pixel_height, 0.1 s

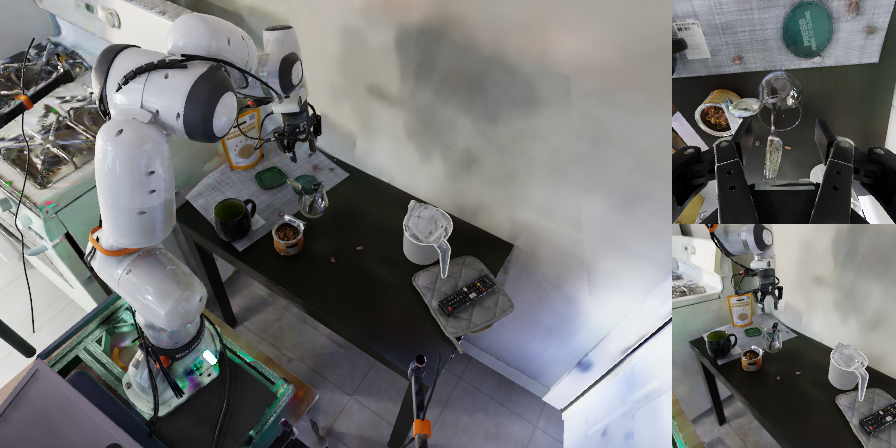R -90 881 961, 13 98 -17, 77 1 64, 58. Camera 1080, 0 78 63, 100 0 0

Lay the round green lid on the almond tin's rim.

R296153154509460514524
